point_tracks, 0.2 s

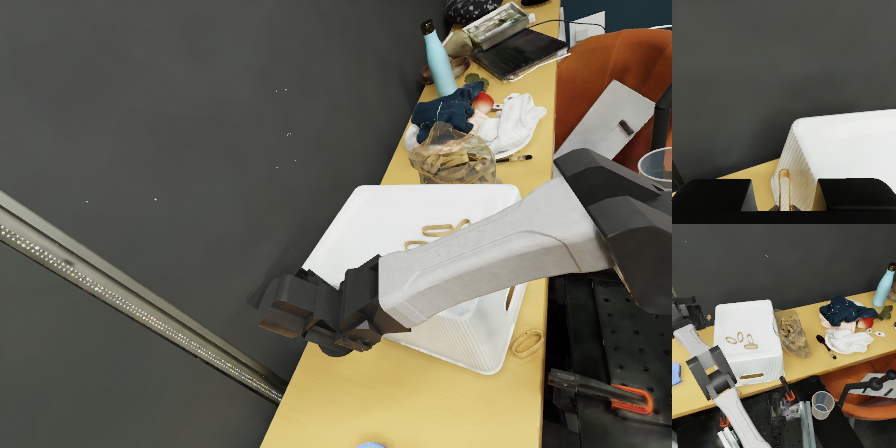R -20 145 584, -30 -7 95, 60 -79 13, 9. Camera 582, -48 -66 -58
0: (346.9, 330.3, 0.470)
1: (319.9, 311.6, 0.582)
2: (329.7, 298.2, 0.586)

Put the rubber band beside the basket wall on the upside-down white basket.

0: (333.7, 296.0, 0.442)
1: (301.9, 281.7, 0.549)
2: (309.4, 272.3, 0.554)
